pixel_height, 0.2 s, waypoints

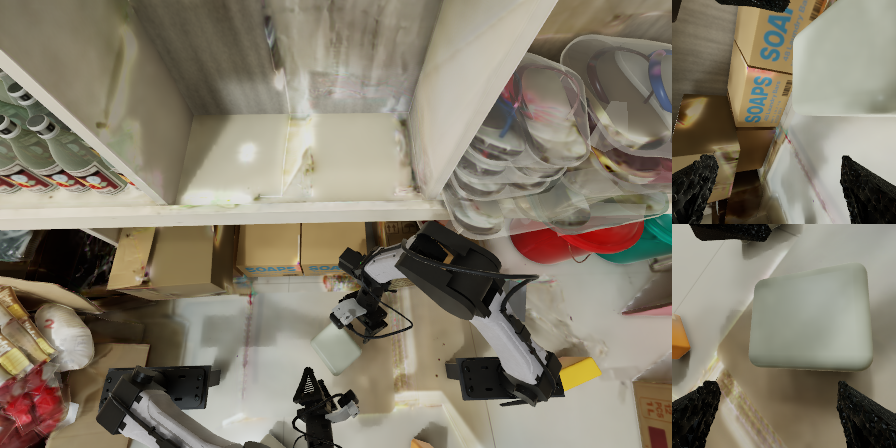R 66 850 67, -25 75 -61, -62 36 69, 80. L -44 838 -52, -15 43 89, 31 88 -37, 84. Camera 1038, 1 92 40, 100 -1 0

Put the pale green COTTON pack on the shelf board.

R360327177500500494501 L312374198502497504499
